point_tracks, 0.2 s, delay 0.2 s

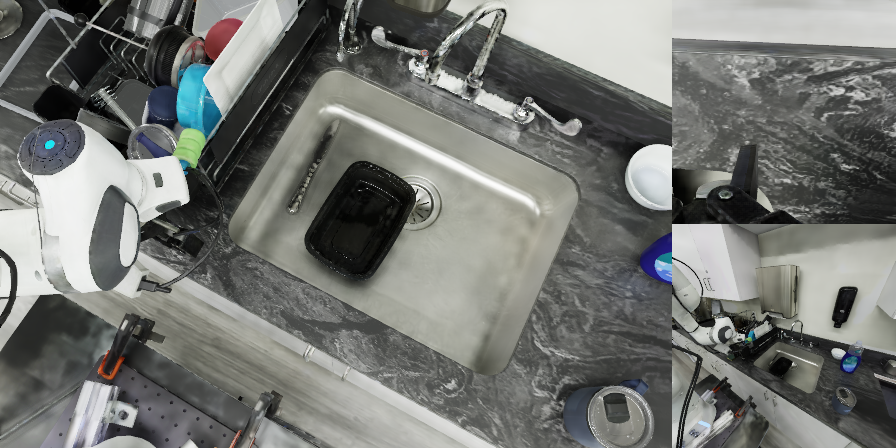R -265 25 901, 7 31 95, -89 -40 20, 87. Camera 943, 0 -30 -95
0: (138.9, 215.2, 0.788)
1: (197.6, 253.4, 0.891)
2: (141.6, 225.8, 0.912)

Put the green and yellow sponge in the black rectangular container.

0: (98.9, 194.1, 0.798)
1: (163.2, 227.8, 0.906)
2: (107.6, 200.6, 0.924)
